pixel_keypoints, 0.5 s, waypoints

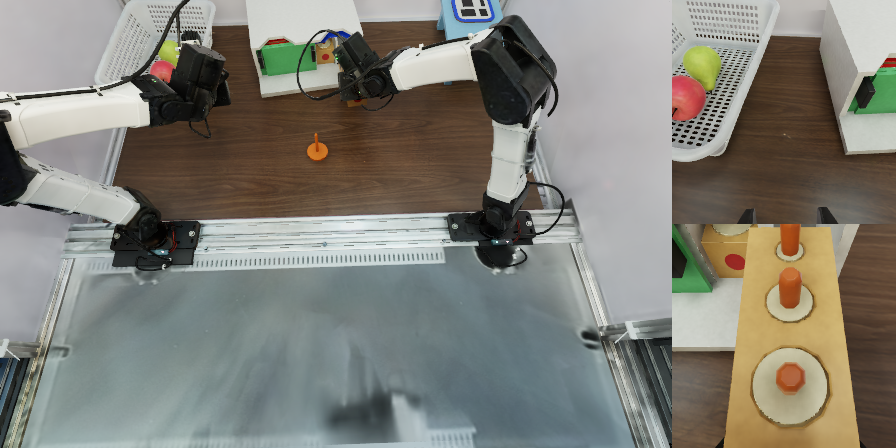R 51 -369 874, -13 -37 92, 98 -16 7, 52. L -294 -329 764, -15 -58 80, 99 -14 7, 30. Camera 746, 0 -39 -92

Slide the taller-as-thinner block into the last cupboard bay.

R527299533513303532524301529 L365310501387288501363291501
